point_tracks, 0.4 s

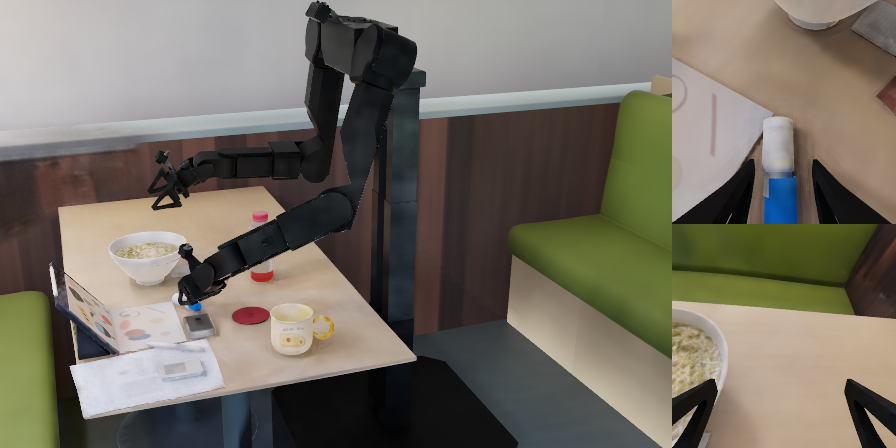R -509 -73 2243, -84 55 1, -30 -47 83, 99. L -364 183 1983, -54 50 68, 64 -27 72, 44. Base. Camera 879, 0 -94 -34
0: (189.9, 174.5, 2.242)
1: (156.6, 207.8, 2.194)
2: (151.9, 188.8, 2.293)
10: (210.3, 276.0, 1.902)
11: (199.0, 293.7, 2.006)
12: (178.9, 302.4, 1.960)
base: (0.000, 0.000, 0.000)

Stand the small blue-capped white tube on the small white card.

10: (210.6, 278.9, 1.904)
11: (199.6, 296.4, 2.009)
12: (179.0, 305.4, 1.962)
